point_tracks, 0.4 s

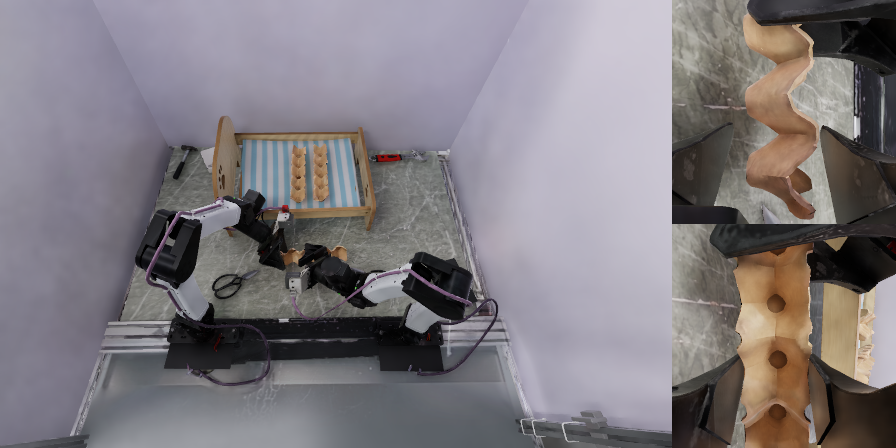R -91 95 973, -76 -32 57, -1 -86 -50, 51. L -164 106 979, 77 52 36, 4 52 -85, 76. Camera 974, 6 -51 -86
0: (335.9, 269.8, 0.905)
1: (307.6, 263.3, 0.991)
2: (306.3, 244.8, 0.956)
10: (250.9, 238.3, 0.935)
11: (282.5, 267.3, 0.938)
12: (285.5, 248.7, 1.020)

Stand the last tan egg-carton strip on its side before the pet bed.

0: (335.9, 269.7, 0.905)
1: (307.6, 262.8, 0.991)
2: (306.4, 245.2, 0.957)
10: (252.0, 238.4, 0.935)
11: (283.5, 267.4, 0.935)
12: (286.9, 248.8, 1.017)
